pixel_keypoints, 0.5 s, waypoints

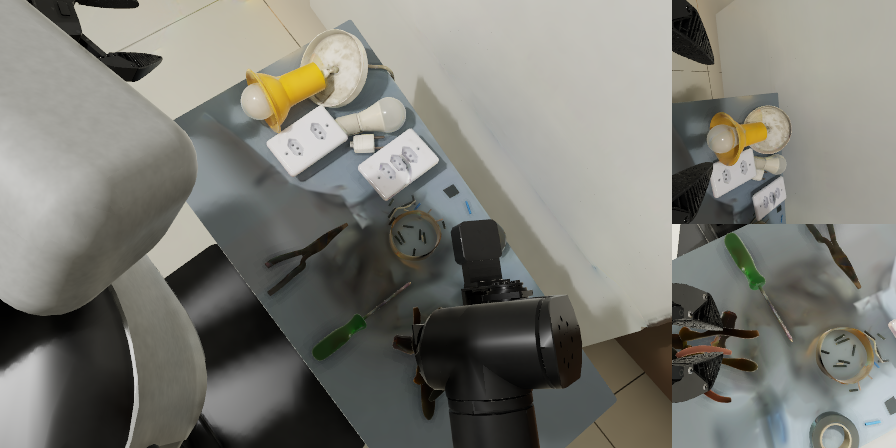R 139 153 879, -17 15 97, 98 -8 18, 22. L -250 -264 846, 73 -14 67, 42 87 -28, 92. Camera 971, 0 -30 -95

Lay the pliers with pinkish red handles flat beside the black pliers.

R669675491624673496654691487
